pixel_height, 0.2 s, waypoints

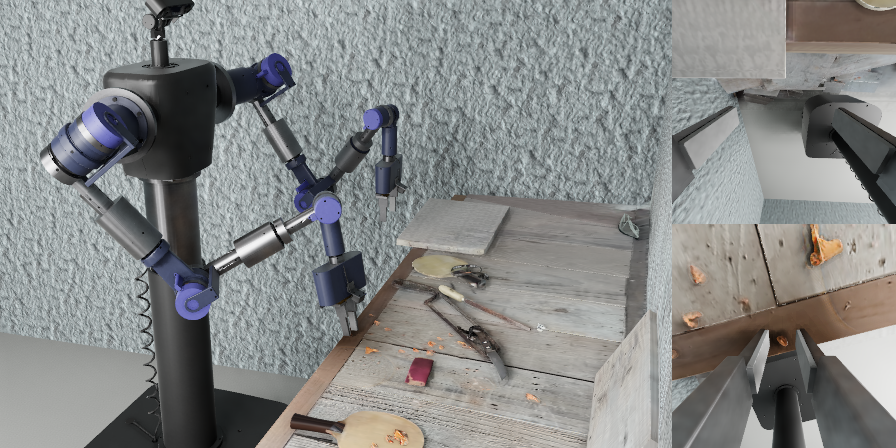R 34 860 1634, 19 97 -13, -59 0 -81, 25. L 161 776 2232, 1 100 1, -35 2 -94, 89. Camera 881, 0 34 94, 100 0 0

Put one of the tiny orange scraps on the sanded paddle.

R350329017500500500495
